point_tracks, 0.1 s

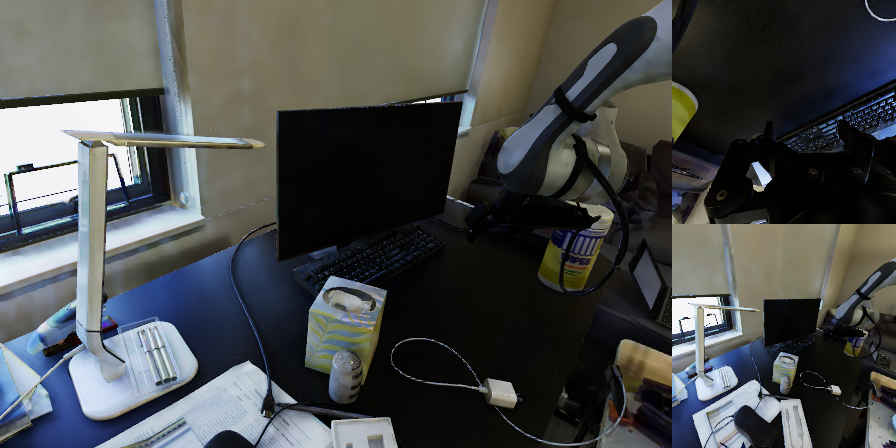R 324 36 872, -21 67 71, -97 -4 -25, 88. Camera 571, 8 -88 -46
0: (517.5, 200.9, 0.786)
1: (509.6, 241.5, 0.885)
2: (465.5, 240.2, 0.858)

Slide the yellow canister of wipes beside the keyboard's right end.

0: (527.2, 211.0, 0.800)
1: (522.0, 248.3, 0.899)
2: (477.1, 248.3, 0.879)
